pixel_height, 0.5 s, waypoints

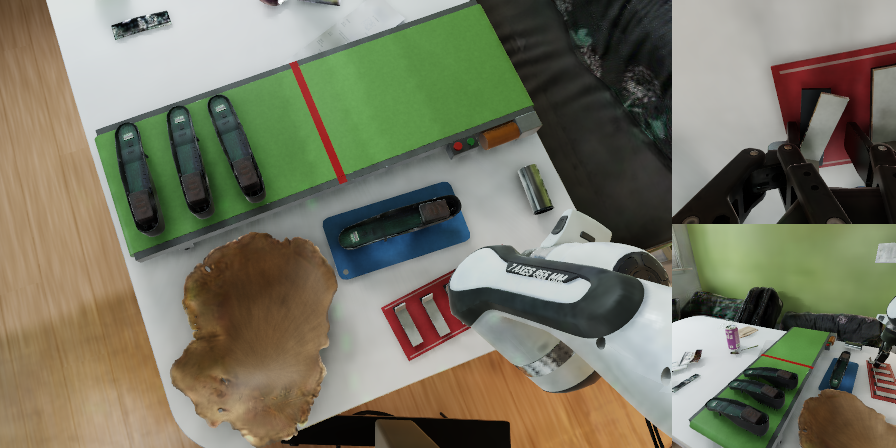R 291 839 129, -5 98 19, -97 0 -26, 40. Camera 854, 1 97 24, 100 -1 0

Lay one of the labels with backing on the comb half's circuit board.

R504271013500499499461
